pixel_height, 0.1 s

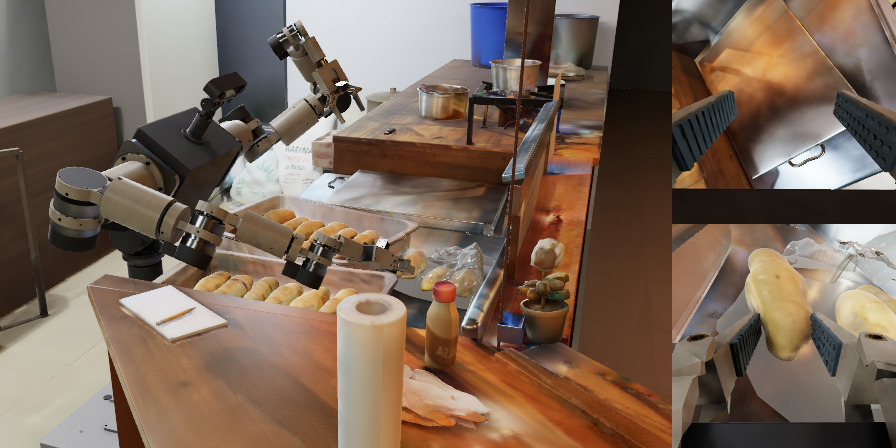R 168 737 1682, 60 50 62, 78 -22 -58, 41. L 55 468 2256, 52 84 -16, -74 35 -57, 76. Camera 763, 0 34 94, 100 0 0

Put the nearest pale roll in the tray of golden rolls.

R403270027500500500497
